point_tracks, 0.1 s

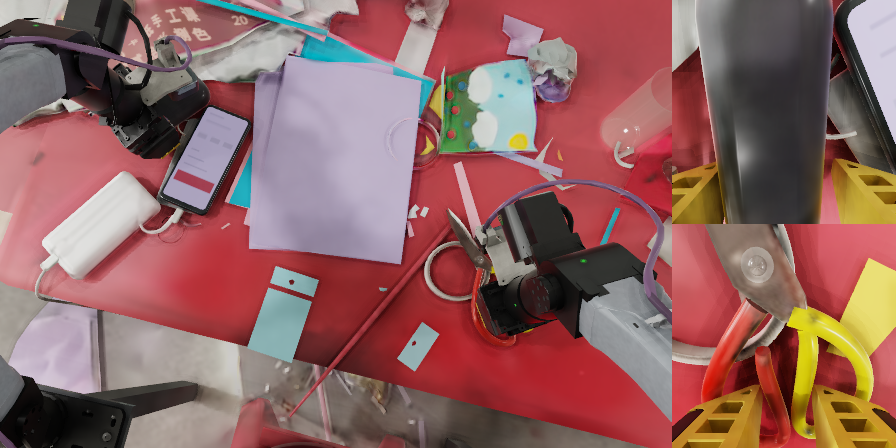R 229 111 720, -1 24 97, 95 -30 9, 27. L -267 -145 781, 15 13 98, 62 76 -19, 59. Camera 736, 2 -25 -97
0: (538.5, 296.3, 0.604)
1: (488.8, 311.5, 0.718)
2: (520.7, 300.7, 0.722)
10: (108.2, 95.3, 0.663)
11: (169.5, 144.8, 0.773)
12: (139.7, 105.7, 0.788)

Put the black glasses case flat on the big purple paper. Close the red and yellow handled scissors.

0: (538.5, 296.3, 0.604)
1: (491.7, 310.5, 0.719)
2: (517.8, 301.7, 0.722)
10: (106.2, 93.2, 0.659)
11: (168.2, 141.4, 0.771)
12: (138.0, 101.9, 0.784)
